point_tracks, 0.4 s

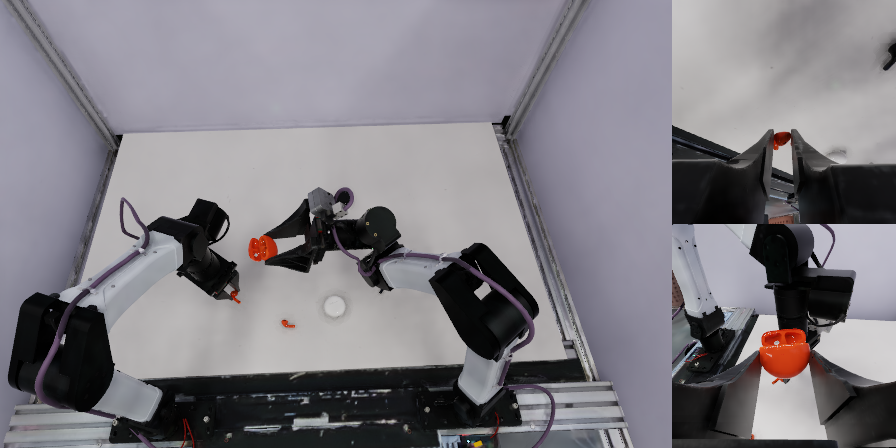R -119 43 753, -97 4 -25, -16 -86 49, 49. L -233 146 894, 1 44 90, 57 -74 36, 18. Camera 918, 0 -50 -86
0: (334.3, 244.1, 0.783)
1: (272.9, 264.2, 0.736)
2: (269.8, 231.0, 0.770)
10: (214.5, 272.7, 0.786)
11: (235.2, 284.1, 0.900)
12: (223.8, 297.7, 0.887)

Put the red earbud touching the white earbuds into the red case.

0: (334.3, 244.2, 0.783)
1: (272.0, 253.8, 0.746)
2: (270.8, 240.8, 0.759)
10: (182.3, 281.7, 0.721)
11: (213.8, 284.9, 0.837)
12: (205.1, 289.5, 0.837)
